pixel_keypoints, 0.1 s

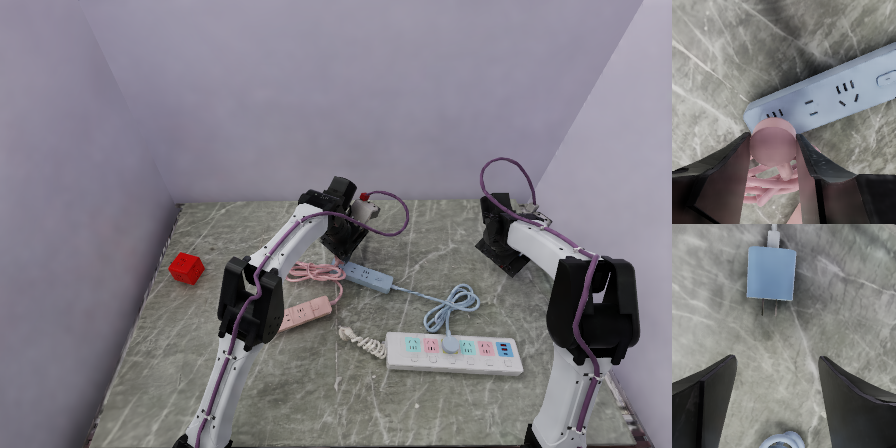R 441 100 923, 57 26 78, 54 61 -59, 67. L 17 80 925, 33 37 87, 69 53 -49, 36. Camera 823, 0 -66 -75

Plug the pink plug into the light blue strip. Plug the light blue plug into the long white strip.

R658538515656532513683569509 L491521498509547508504540489
